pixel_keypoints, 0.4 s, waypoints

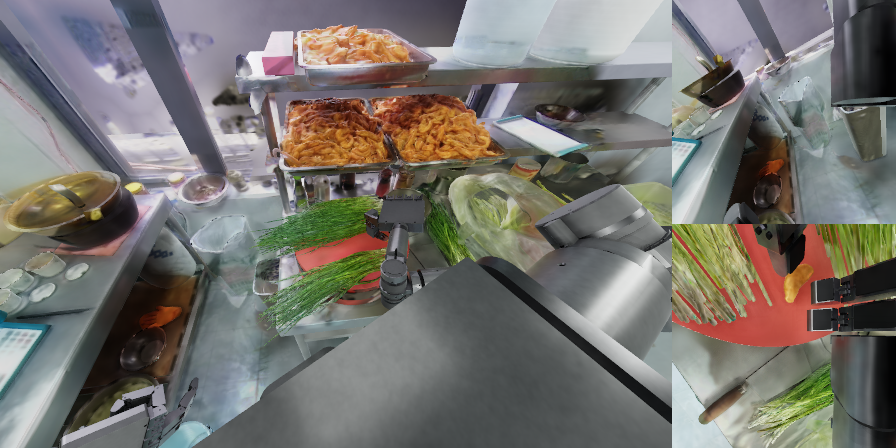R 188 35 797, 9 72 69, -86 40 -30, 33, tips -108 -51 143, -114 -84 144, -92 -102 144, -52 -80 41, -35 -101 41. L -521 451 557, -68 -23 69, 69 -52 51, 168, tips -105 4 160, -204 186 113, -181 211 113, -46 83 41, -28 103 40. Base. Head -32 48. Camera 776, 0 -67 -74

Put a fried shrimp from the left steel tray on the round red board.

R562441414562484422552492425t500499499i500500500r500500499l500500499 L290843501329726500239834499t500500500i500500501m500500500r500500500l500500499 B500500500 E501500
